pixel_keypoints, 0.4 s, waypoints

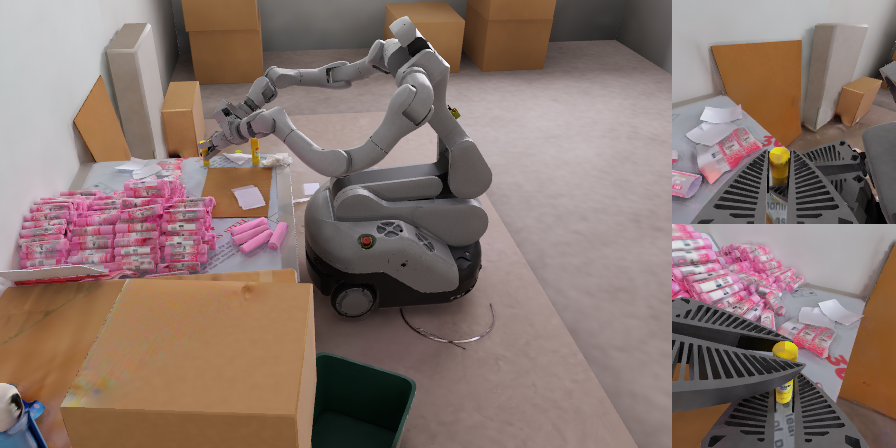R -489 -260 2224, -65 76 -8, -61 -45 65, 23. L -490 -295 2196, -72 12 69, 58 -46 68, 25. Base. Camera 1084, 0 -83 -56

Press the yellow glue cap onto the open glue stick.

R392362500373398503370396496 L388372500376377504363387496 B500500500
